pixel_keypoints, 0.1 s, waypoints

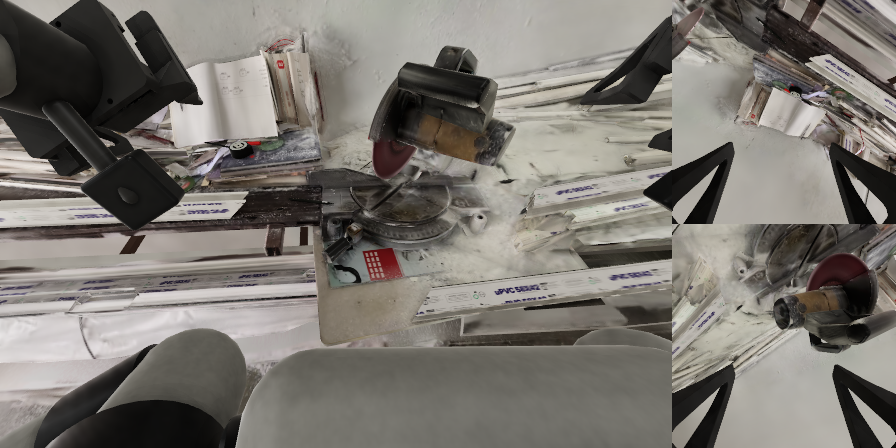R 307 -112 265, -1 -12 99, -88 -48 -7, 89. L -185 -108 261, 1 -12 99, -86 51 7, 89. Base. Camera 468, -1 -70 -72

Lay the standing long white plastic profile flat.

B507518482
